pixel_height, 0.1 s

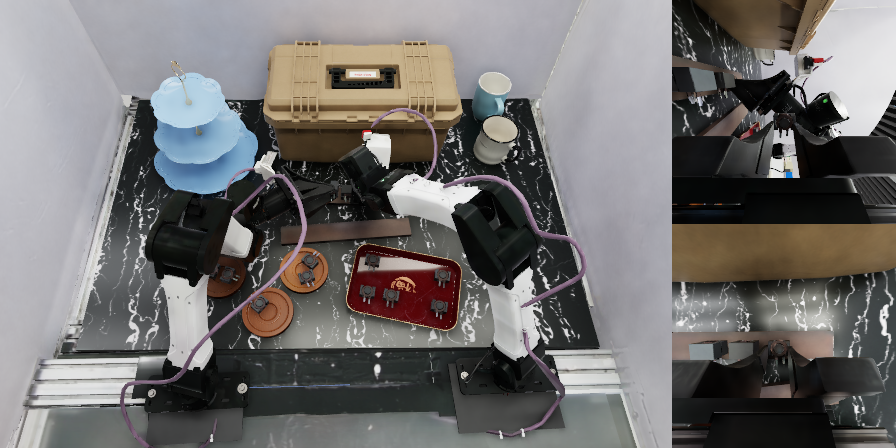R 79 911 602, 2 71 70, 100 0 -3, 31. L -18 817 543, 86 -4 51, -4 -100 0, 30. Camera 946, 0 87 49, 100 0 0

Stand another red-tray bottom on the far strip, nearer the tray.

R369192035500500500491 L327191129500500500489
